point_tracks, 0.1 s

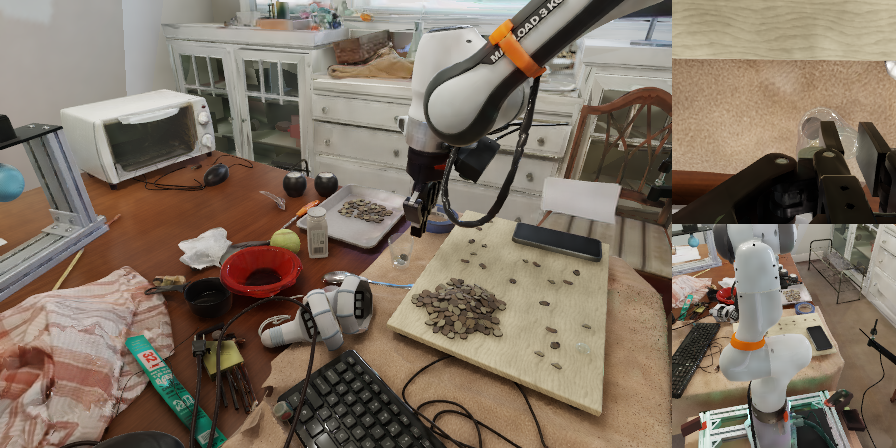R 159 8 758, -1 85 53, -54 45 -72, 16. Camera 501, 0 -86 -51
0: (427.3, 170.6, 0.694)
1: (422.5, 223.8, 0.771)
2: (415.2, 232.4, 0.745)

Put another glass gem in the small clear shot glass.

0: (418.0, 169.5, 0.704)
1: (414.0, 225.0, 0.772)
2: (409.9, 229.5, 0.758)
